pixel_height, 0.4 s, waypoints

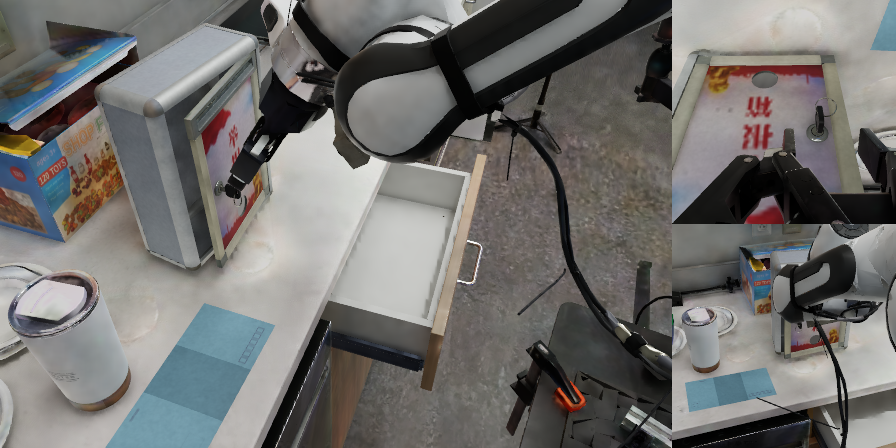R -112 430 561, -49 86 16, -31 0 -95, 51. Camera 808, 0 68 73, 100 0 0

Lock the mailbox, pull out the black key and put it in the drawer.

R259181363500502501499
